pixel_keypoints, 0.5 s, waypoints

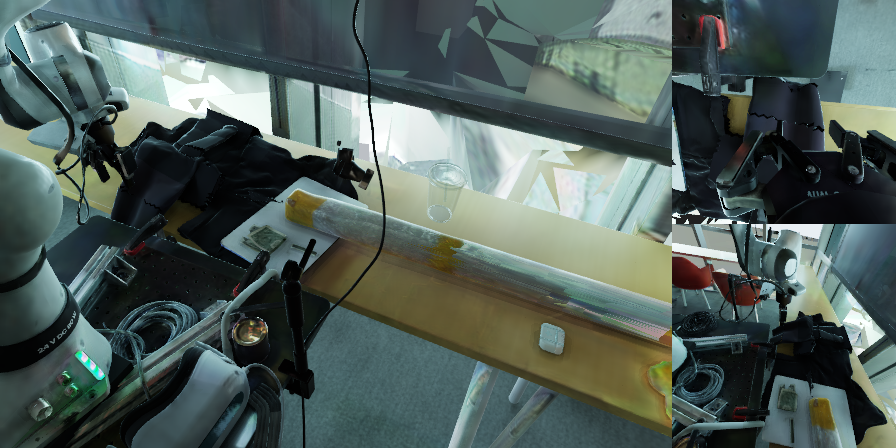R -490 -95 1072, 7 74 67, -92 -21 33, 69. Camera 745, 0 -74 -67

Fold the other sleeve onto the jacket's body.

R239389480282454496254445491
